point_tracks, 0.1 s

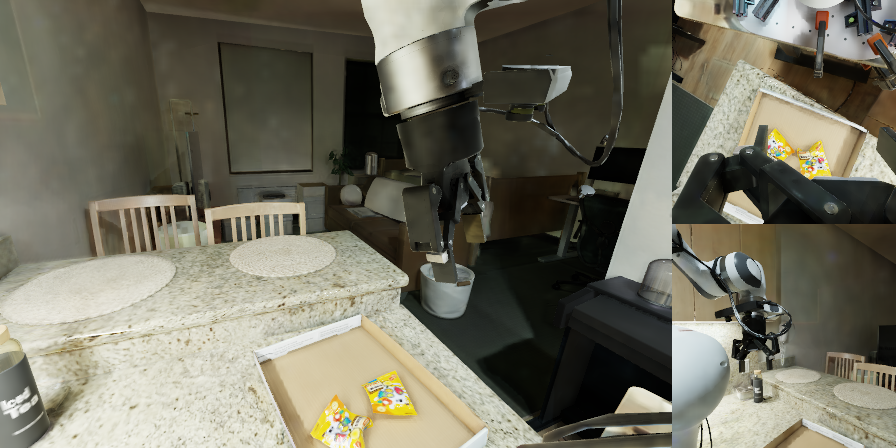R 141 41 327, 28 93 25, -63 38 -67, 90. Camera 555, 2 -95 -30
0: (442.7, 154.7, 0.297)
1: (478.7, 240.8, 0.364)
2: (444.2, 287.3, 0.290)

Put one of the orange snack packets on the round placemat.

0: (429.3, 199.1, 0.355)
1: (461.4, 268.6, 0.420)
2: (418.2, 308.4, 0.355)
